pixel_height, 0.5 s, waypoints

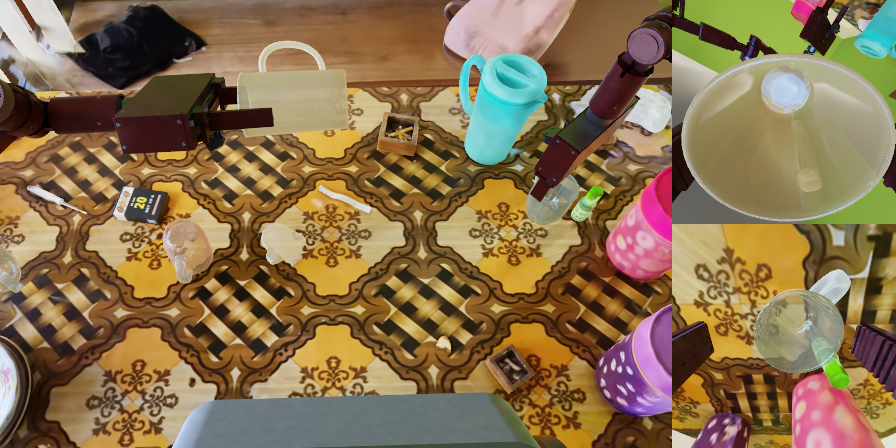R 381 772 526, -4 100 0, 74 2 67, 92. L -86 512 456, 100 -5 3, 0 49 87, 78. Camera 898, 0 87 49, 100 0 0

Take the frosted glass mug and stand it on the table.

R563176127500501497500 L338187318534535532494
